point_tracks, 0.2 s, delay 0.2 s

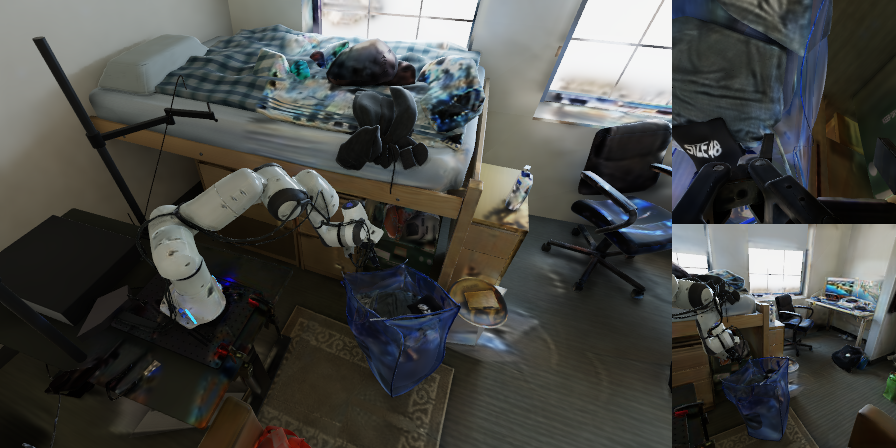R 178 163 1504, 36 70 62, -11 -63 77, 75. Camera 1799, 0 -73 -69
0: (367.4, 242.4, 1.430)
1: (377.6, 267.6, 1.467)
2: (373.4, 252.7, 1.540)

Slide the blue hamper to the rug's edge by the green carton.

0: (372.0, 251.2, 1.464)
1: (382.2, 274.9, 1.504)
2: (377.9, 260.7, 1.573)
